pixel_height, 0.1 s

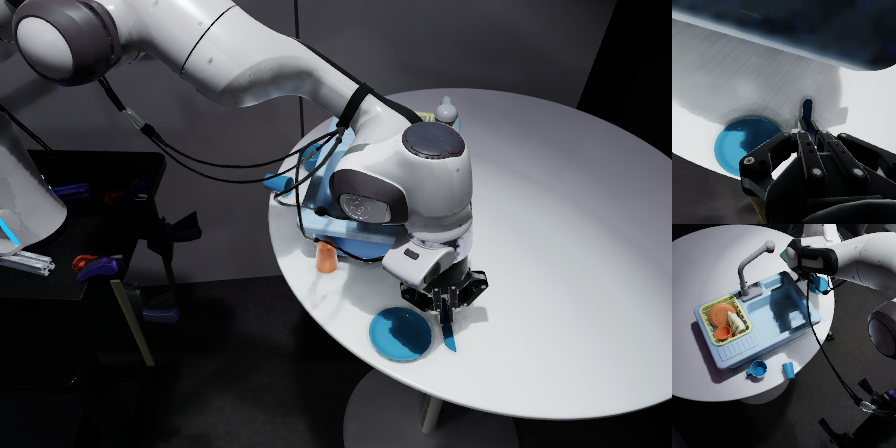R 177 671 480, 19 98 0, 98 -19 1, 11. Camera 686, 0 70 72, 100 0 0

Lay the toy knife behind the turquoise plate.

R450317015500500497489
